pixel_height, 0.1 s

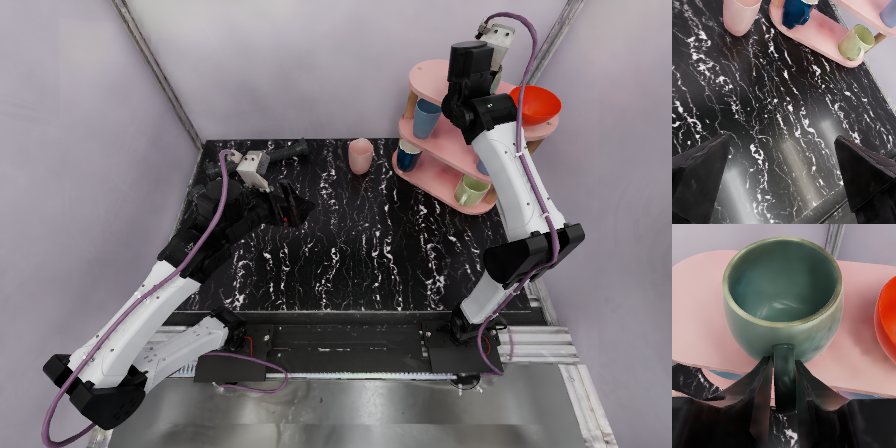R 307 434 610, 49 25 83, 86 0 -51, 19. L -101 544 380, 56 29 78, 81 -41 -43, 87. Camera 855, -1 86 51, 100 2 0

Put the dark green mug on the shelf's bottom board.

R469093419500501500499 L295201312
